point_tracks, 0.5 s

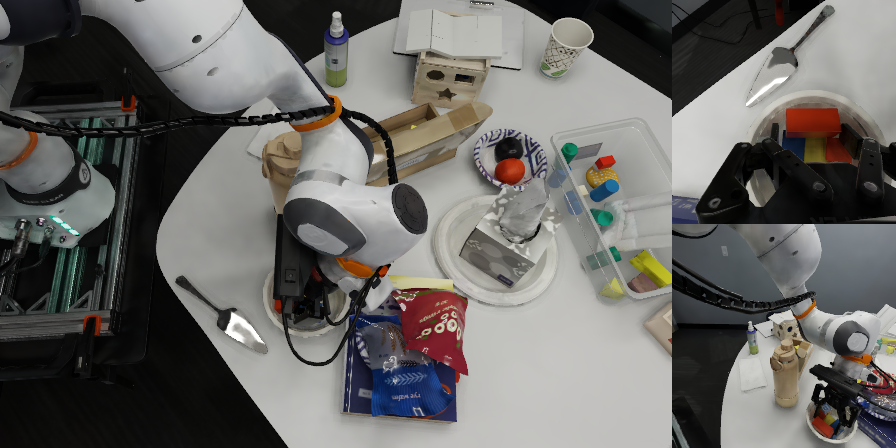R -81 125 883, -52 42 75, -1 -87 49, 72. Camera 909, 0 -43 -90
0: (324.2, 271.2, 0.794)
1: (289.2, 320.2, 0.861)
2: (291.1, 271.2, 0.906)

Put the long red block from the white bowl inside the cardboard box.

0: (320.8, 270.0, 0.795)
1: (286.6, 308.3, 0.872)
2: (288.2, 278.5, 0.899)
